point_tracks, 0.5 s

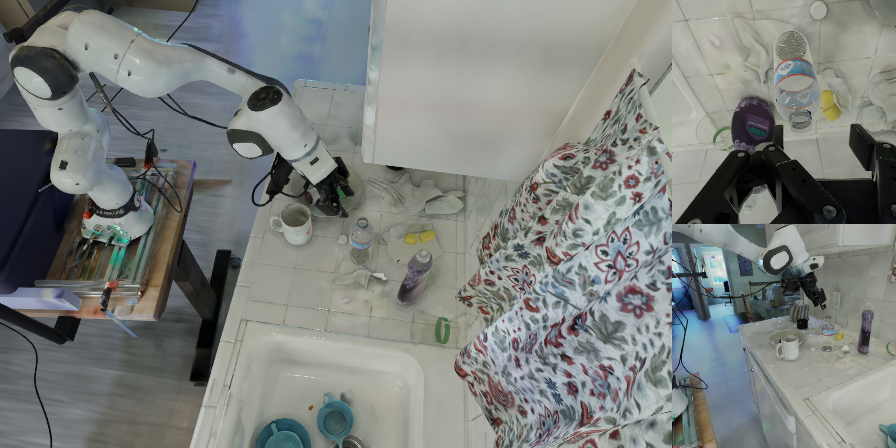R 26 -47 1054, 47 55 69, 24 -83 50, 60. Camera 1308, 0 -53 -84
0: (322.1, 172.9, 0.971)
1: (342.8, 218.2, 1.034)
2: (350.4, 191.2, 1.074)

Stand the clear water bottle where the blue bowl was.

0: (324.1, 172.9, 0.963)
1: (345.6, 219.3, 1.021)
2: (353.4, 192.5, 1.063)
